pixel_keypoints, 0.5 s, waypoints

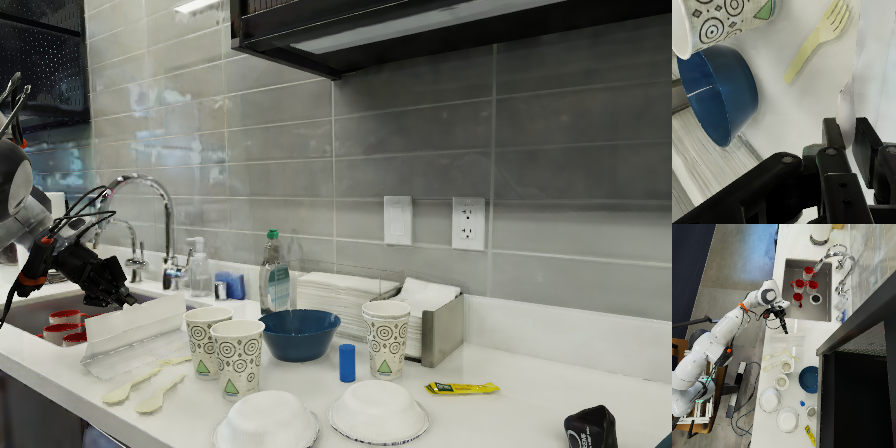R -431 163 928, 81 59 -6, -54 77 34, 8. Camera 351, -1 -100 -9

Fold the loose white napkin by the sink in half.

R260555487302614498297621497
